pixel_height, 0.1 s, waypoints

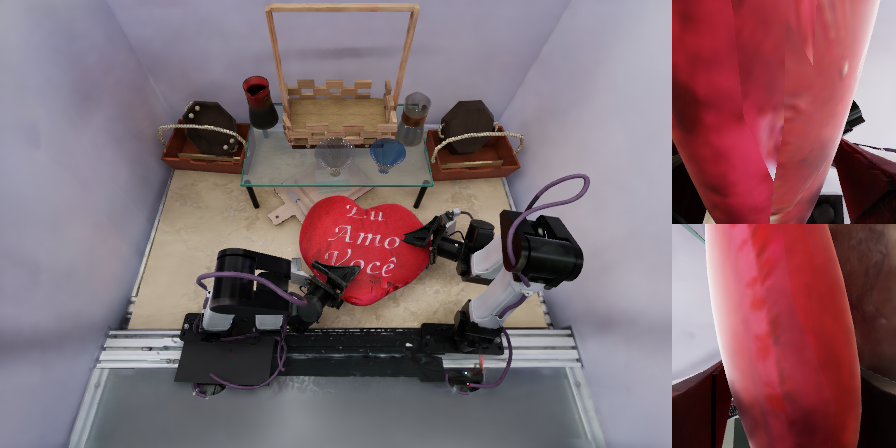R 196 802 375, -83 26 49, 22 96 -14, 74. L 45 802 280, 56 22 80, 13 -98 17, 89. Camera 857, 1 88 48, 100 -1 0

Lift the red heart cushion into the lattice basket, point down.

R405245056500500501459 L349278054495513505501
